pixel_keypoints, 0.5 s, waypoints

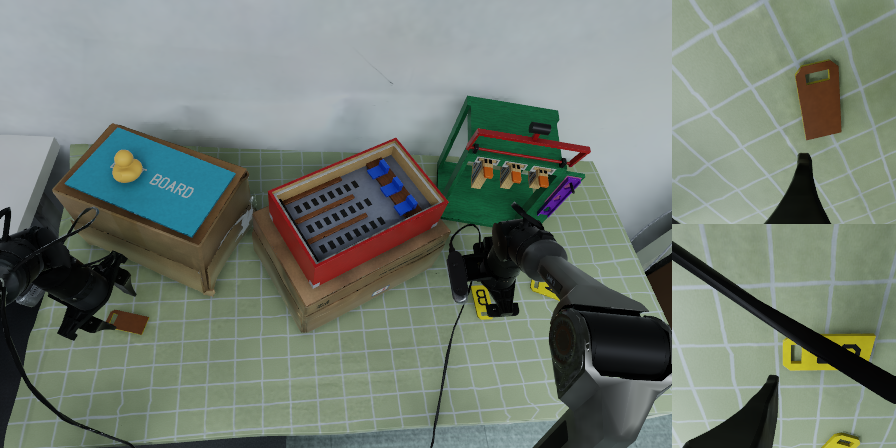R 293 122 880, 11 46 88, -5 -89 46, 91. L -369 141 778, 12 47 87, 39 -83 40, 55. Camera 849, 9 -51 -86

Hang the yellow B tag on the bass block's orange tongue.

R664564500660647492645561501 L240584531298599524275663512
